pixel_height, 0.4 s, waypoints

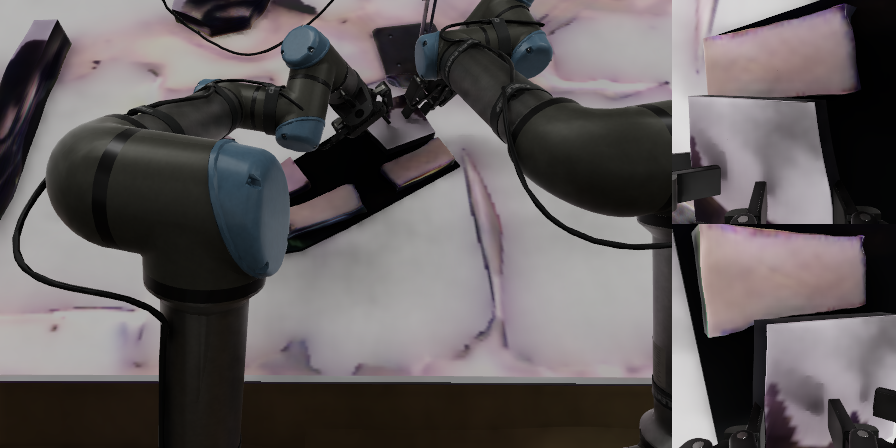R 164 783 752, -49 86 -14, -77 -50 -40, 44. L 79 781 714, 45 87 21, -78 50 -37, 44. Camera 862, -1 86 51, 100 1 0

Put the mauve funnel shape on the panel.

R412109065500498500499 L376122067500498500499
